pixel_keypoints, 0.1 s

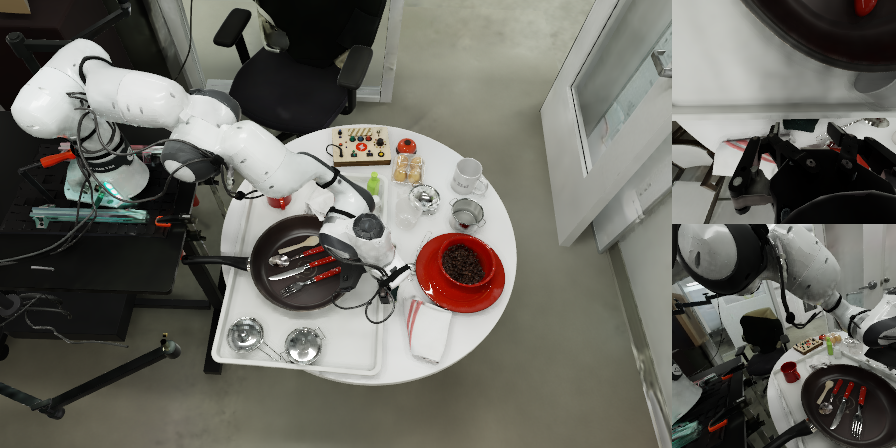R 152 179 1353, 23 52 82, 10 -85 51, 83. Camera 1284, 0 -52 -85

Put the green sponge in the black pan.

R548573513554623513556577510
